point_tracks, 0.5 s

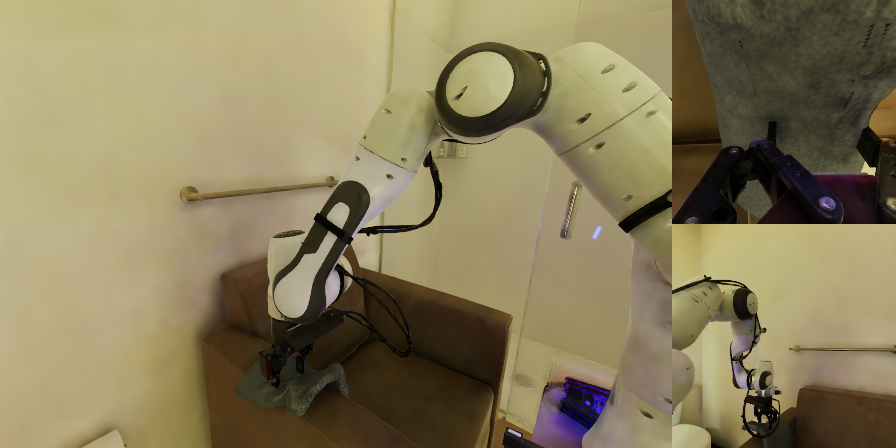R -111 357 667, -4 98 20, -64 13 -75, 69. Camera 440, 3 -98 -21
0: (288.1, 331.2, 0.643)
1: (302.1, 368.3, 0.701)
2: (272.4, 389.0, 0.634)

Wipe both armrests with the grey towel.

0: (288.5, 331.7, 0.647)
1: (293.4, 374.7, 0.683)
2: (284.6, 381.2, 0.662)
